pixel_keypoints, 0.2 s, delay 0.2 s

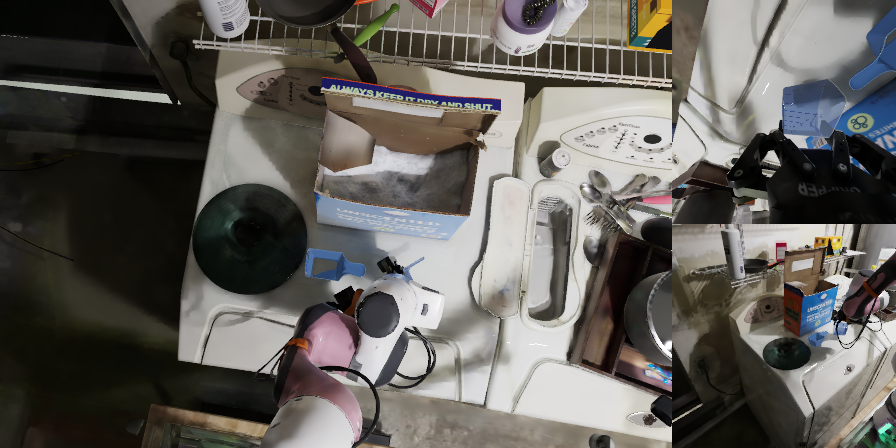R 148 124 1341, 25 -4 97, -51 -86 9, 66. Camera 1401, 0 -22 -98

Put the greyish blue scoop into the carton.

R569594415583597424571566421
